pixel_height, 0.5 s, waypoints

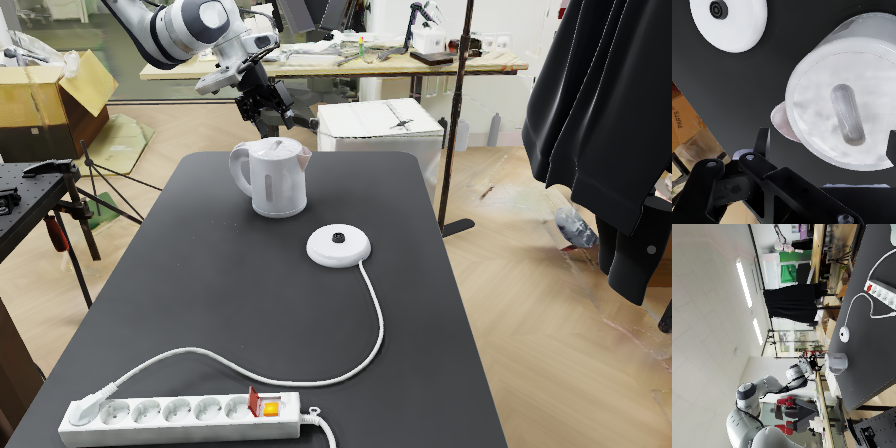R -131 430 1034, 42 90 -11, -73 41 54, 88. Camera 624, 0 55 84, 100 0 0

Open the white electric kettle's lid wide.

R290132196484465502500
